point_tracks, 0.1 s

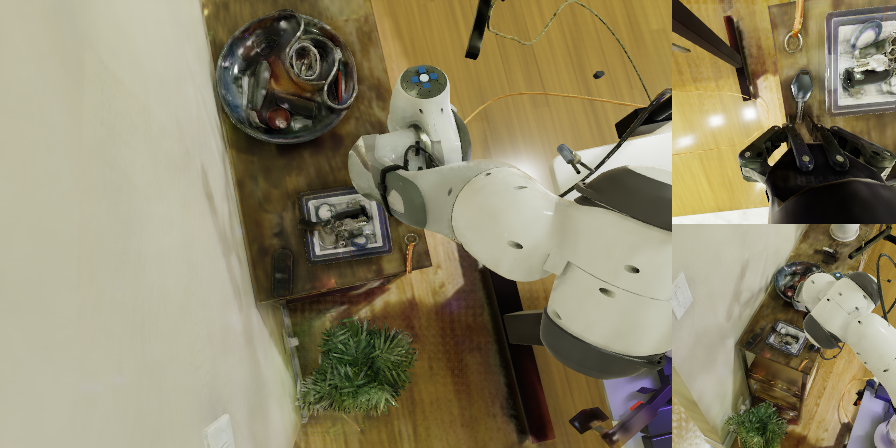R 130 -94 1244, 1 34 94, -100 4 -1, 25. Camera 1228, 0 -16 -99
0: (407.9, 149.5, 1.131)
1: (413.2, 176.3, 1.244)
2: (390.2, 177.1, 1.244)

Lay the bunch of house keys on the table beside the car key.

0: (409.3, 148.7, 1.121)
1: (414.7, 175.8, 1.234)
2: (391.2, 176.6, 1.234)
